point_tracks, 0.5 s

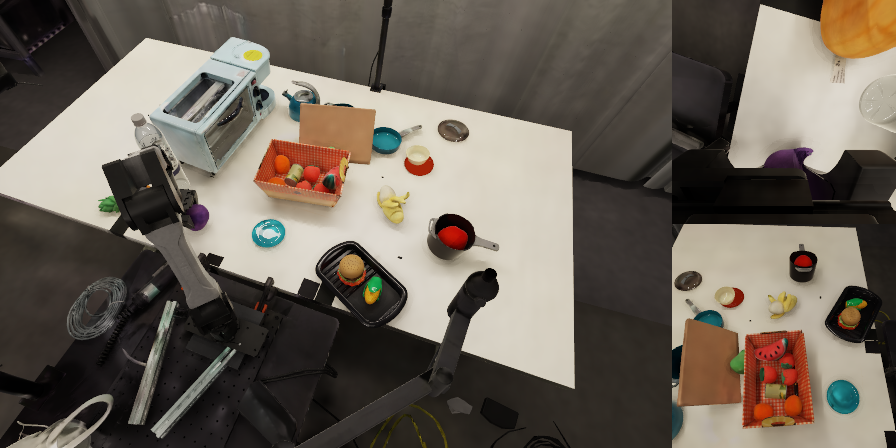R -414 -13 1048, -10 57 82, 2 -82 57, 52. Camera 918, 0 -54 -84
0: (185.1, 193.6, 0.950)
1: (191.9, 229.7, 1.027)
2: (198.0, 209.8, 1.068)

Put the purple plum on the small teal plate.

0: (185.5, 186.5, 0.917)
1: (191.4, 222.5, 0.998)
2: (199.4, 203.5, 1.035)
